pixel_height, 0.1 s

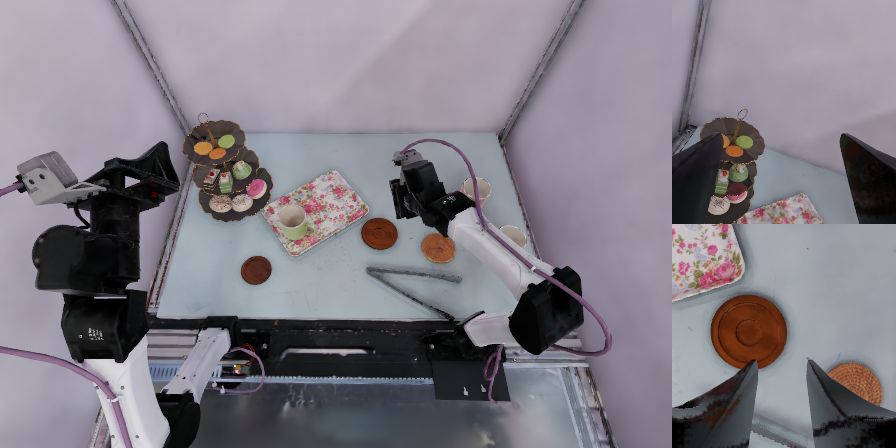R 164 767 511, -17 68 71, 96 -5 27, 32. L -319 397 357, -17 -26 95, 93 -37 7, 83. Camera 951, -2 86 51, 100 2 0

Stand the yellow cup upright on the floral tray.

R432215167492521495500 L140158547497501500501
